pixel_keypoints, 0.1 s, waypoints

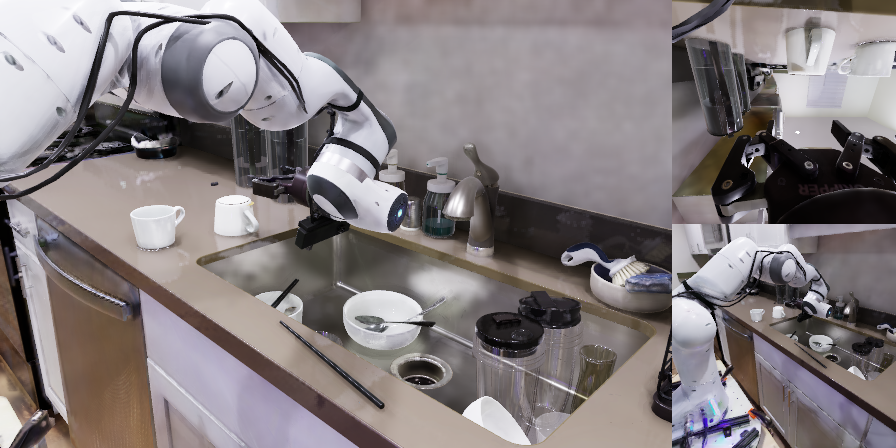R -143 -101 1166, -73 -24 64, -69 26 -68, 88. Camera 436, 0 -94 -34

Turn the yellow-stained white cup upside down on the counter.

R469446492448422494406438487
